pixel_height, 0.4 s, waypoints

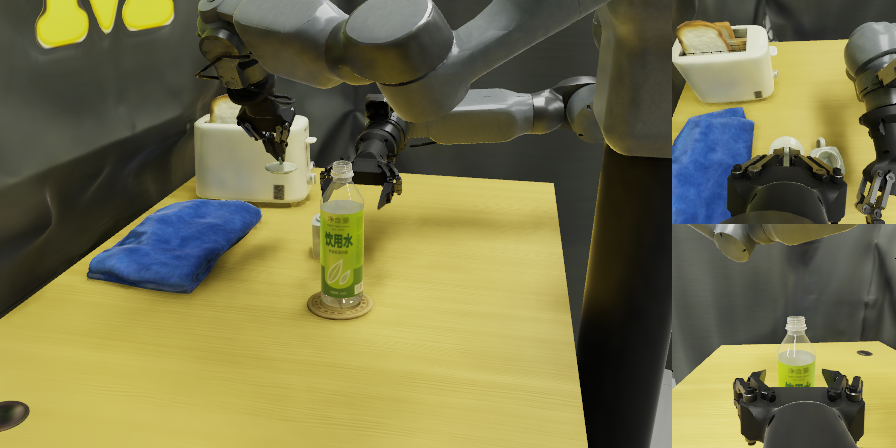R 24 366 1046, -24 20 -95, -97 0 24, 83. L -93 342 1213, 16 80 57, 96 1 -29, 9. Camera 513, 0 36 93, 100 0 0

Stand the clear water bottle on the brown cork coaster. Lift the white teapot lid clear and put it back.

R413191157501501500501 L328183129499517500491
